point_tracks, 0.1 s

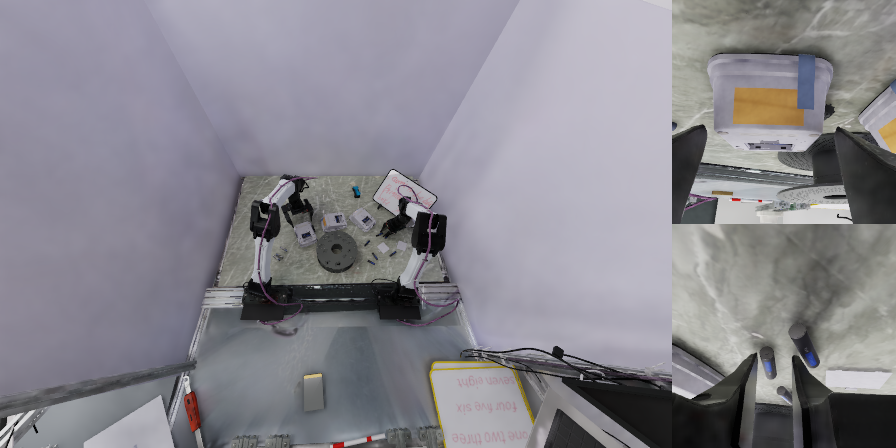R 268 49 1084, -22 46 86, 44 83 -33, 24. L -185 -13 1049, 4 62 78, 90 -36 24, 96. Camera 972, 3 -50 -87
0: (394.8, 222.8, 0.980)
1: (382.4, 229.5, 1.091)
2: (386.6, 236.3, 1.076)
10: (297.0, 205.9, 0.956)
11: (311.5, 217.7, 1.063)
12: (291.1, 225.4, 1.035)

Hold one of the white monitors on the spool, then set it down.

0: (394.4, 222.8, 0.987)
1: (381.9, 229.3, 1.098)
2: (386.1, 236.0, 1.084)
10: (298.2, 208.1, 0.966)
11: (312.6, 220.6, 1.070)
12: (292.1, 227.8, 1.042)
